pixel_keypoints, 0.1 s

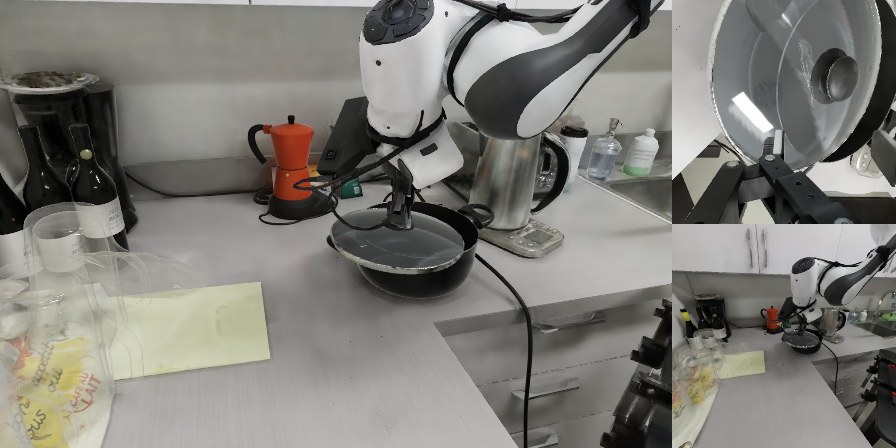R 118 -29 714, 17 50 85, 32 -84 44, 65. Camera 515, 2 -89 -46

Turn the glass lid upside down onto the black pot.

R578436455573517489581445467
